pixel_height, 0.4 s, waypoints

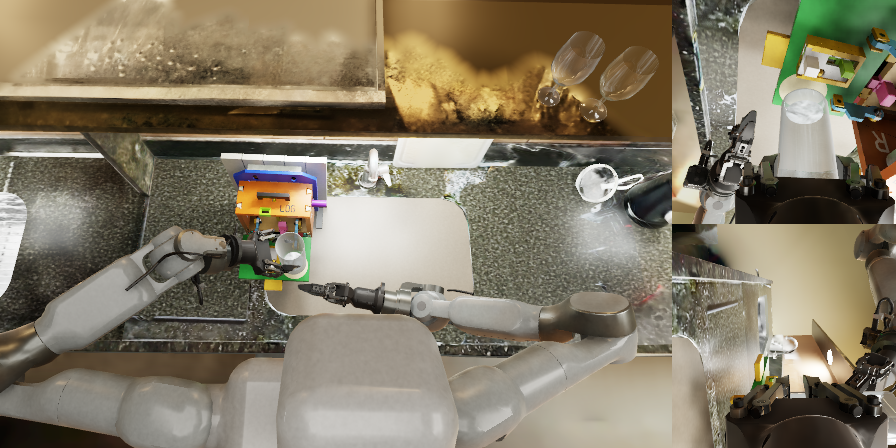R -64 1067 217, -98 0 18, 0 -100 0, 18. L -82 1012 284, 68 71 17, -24 -1 97, 61. Camera 1217, 1 94 33, 100 -1 0

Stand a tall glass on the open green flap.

R325276141501503500501 L294255203500500500488
